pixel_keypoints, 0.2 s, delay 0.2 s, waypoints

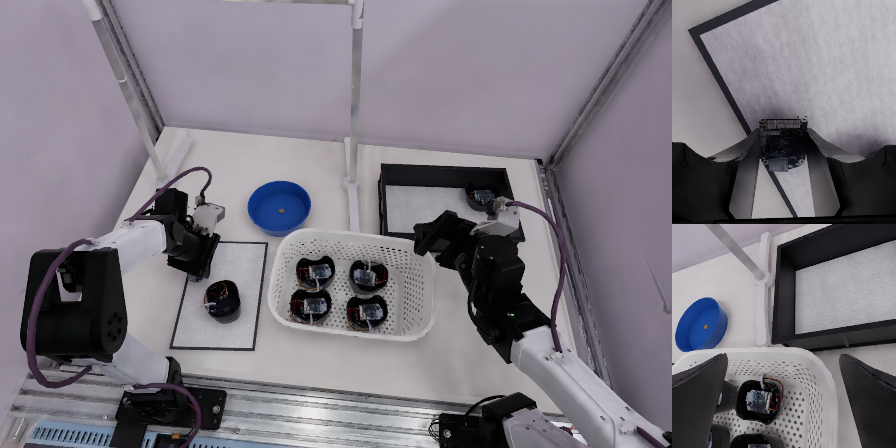R 204 17 799, -12 -66 74, 89 25 37, 86. L -312 103 945, 11 24 97, 93 31 -18, 35. Camera 874, 3 -56 -83

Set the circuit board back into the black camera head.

R625583500581503500625522500 L339554490373569493356561490
